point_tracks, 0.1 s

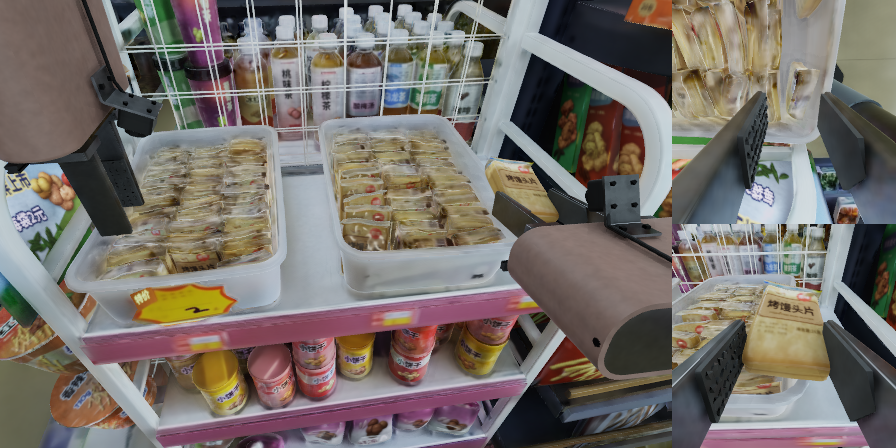R 192 -18 364, -13 -43 89, 99 -7 11, 49. L -196 -15 333, 0 77 63, 16 63 -76, 33. Camera 345, 0 -76 -65
0: (632.9, 272.1, 0.257)
1: (497.3, 208.1, 0.361)
2: (562.1, 203.9, 0.368)
10: (54.8, 69.6, 0.256)
11: (110.0, 226.3, 0.312)
12: (127.3, 191.1, 0.353)

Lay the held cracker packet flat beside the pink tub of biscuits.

0: (664.7, 233.3, 0.279)
1: (528.7, 195.9, 0.389)
2: (587.5, 191.6, 0.394)
10: (43.5, 81.9, 0.253)
11: (101.5, 236.1, 0.312)
12: (119.7, 197.4, 0.352)
